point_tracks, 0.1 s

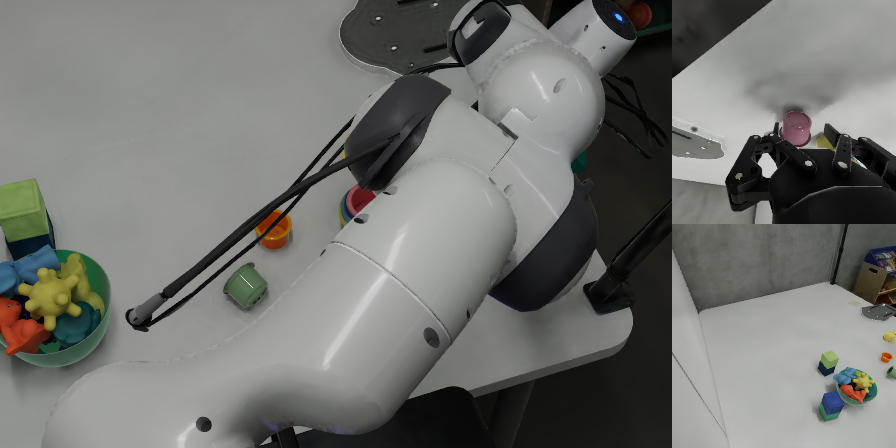R 162 -75 1428, -46 47 75, -15 79 -59, 80. Camera 1152, 0 -58 -81
0: (503.0, 122.9, 1.337)
1: (455.8, 143.1, 1.457)
2: (449.5, 197.9, 1.398)

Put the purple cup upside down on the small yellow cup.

0: (500.1, 126.8, 1.349)
1: (454.9, 144.8, 1.470)
2: (447.4, 200.0, 1.413)
